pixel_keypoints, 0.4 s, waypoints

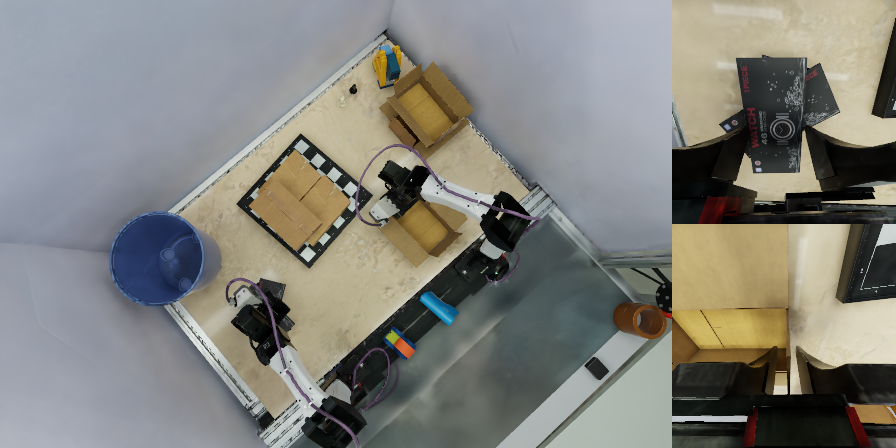R 214 -85 1323, -11 23 97, -68 -73 9, 31. L -215 275 1272, -34 -23 91, 71 -70 9, 86. Camera 1353, 0 -11 -99

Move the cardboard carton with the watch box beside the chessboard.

R578441499570465500563454499 L439659499445611498417651498
